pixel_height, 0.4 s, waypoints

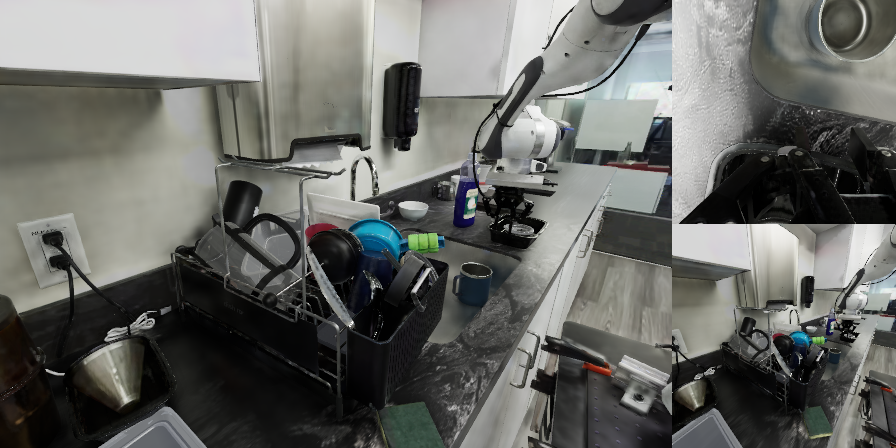R 506 351 924, 0 100 -1, -86 0 52, 36. Camera 570, 0 34 94, 100 1 0

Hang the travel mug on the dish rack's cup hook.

R493249179501566499499
